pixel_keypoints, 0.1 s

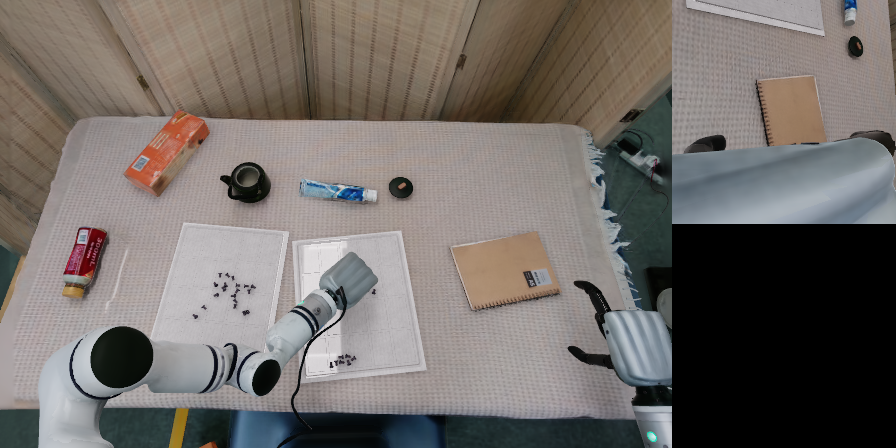R 413 161 666, -42 -11 90, 2 -99 -11, 103, tips -17 69 145, -20 159 147, -29 79 93, -42 84 75, -56 85 63. L 39 148 828, 18 52 83, 71 -66 26, 9, tips 5 100 111, 25 113 141, 24 81 82, 39 86 72, 57 83 68. Camera 875, -2 -42 -91

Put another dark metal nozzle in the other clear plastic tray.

Rt500500500m500500500 L522573521533601518526612521t500500500i500500500l500500500
